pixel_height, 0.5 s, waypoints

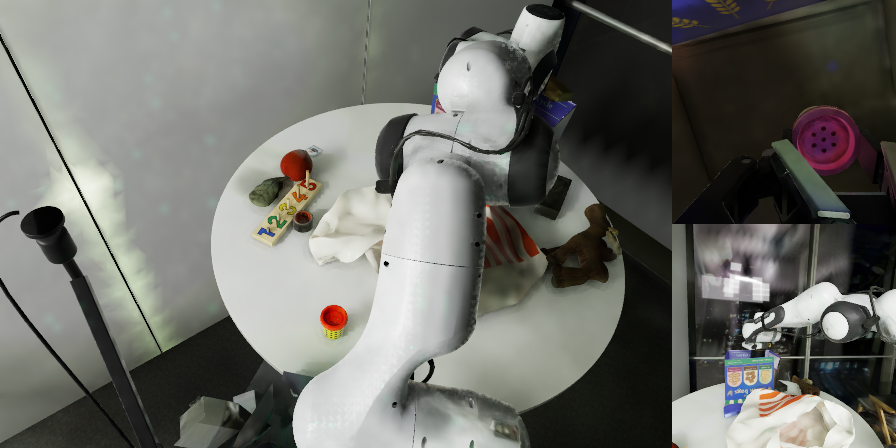R 388 766 910, 3 100 8, 42 6 -90, 50. Camera 868, 1 75 66, 100 -2 0

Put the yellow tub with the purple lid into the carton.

R496153080502499499460
